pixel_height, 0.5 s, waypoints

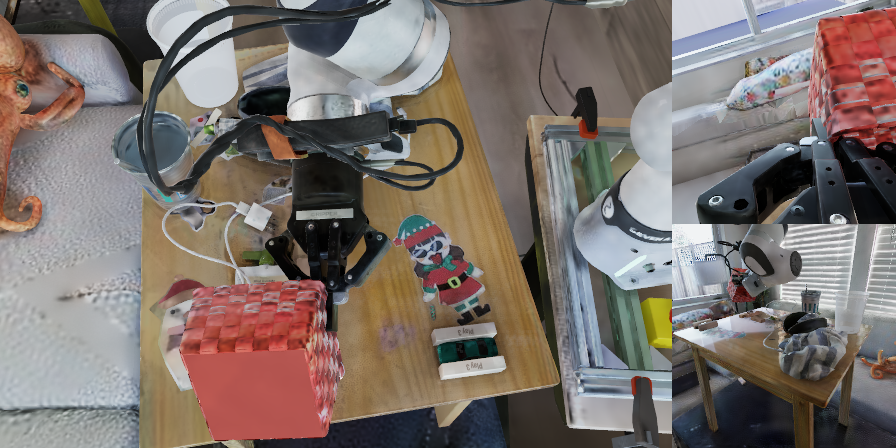R -13 504 149, 0 22 -98, -97 25 6, 4. Camera 660, -1 89 45, 100 1 0

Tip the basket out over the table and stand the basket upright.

R359313167558496508496
